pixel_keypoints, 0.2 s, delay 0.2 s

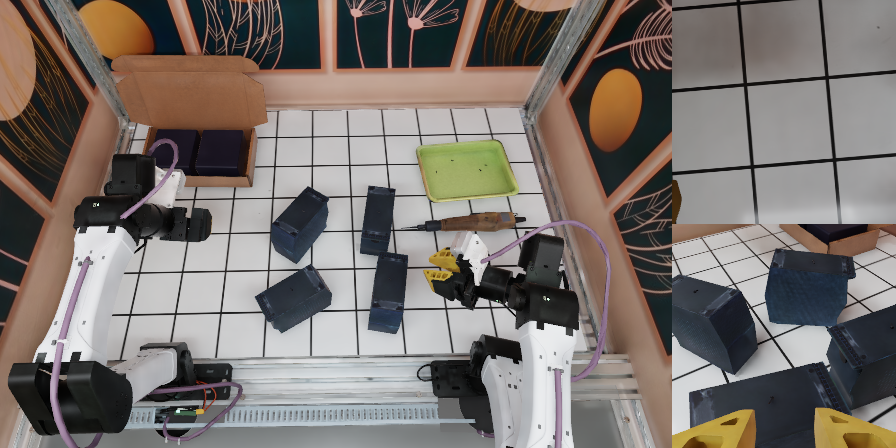R 175 79 794, -83 -20 52, 47 -76 45, 23. L -313 -1 866, 3 5 100, 100 6 -4, 91. Camera 939, 0 -49 -87

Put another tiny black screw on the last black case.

R663591497591579496601547499 L315494500371502500314497500
